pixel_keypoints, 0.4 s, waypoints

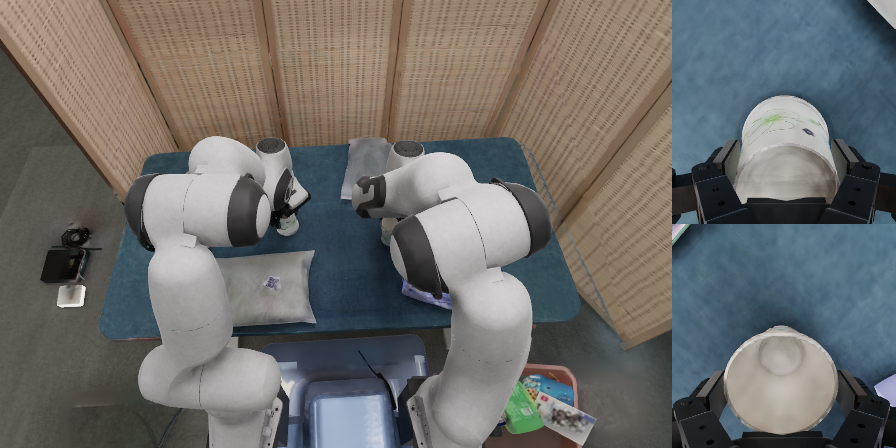R 170 0 1218, 1 54 84, 74 56 -36, 72. L -157 -18 1281, 1 54 84, -69 61 -38, 62. Camera 1121, -1 -54 -84

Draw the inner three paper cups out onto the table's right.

R561463501545487500567510503 L446457499442502500459481498
